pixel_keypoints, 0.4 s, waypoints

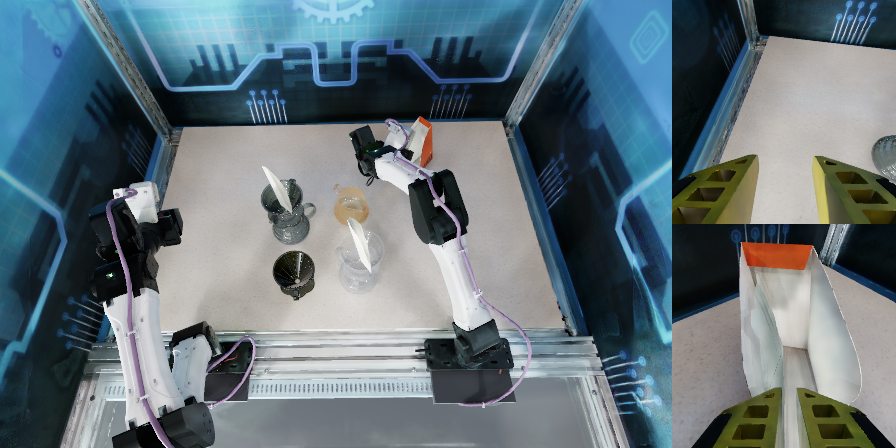R 211 -213 1101, 69 -32 65, 70 52 -48, 8. L -373 -16 791, -14 -42 90, 98 -17 7, 35. Camera 941, -2 -49 -87

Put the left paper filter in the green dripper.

R545408505565392506573398506 L310527499343486500314492499
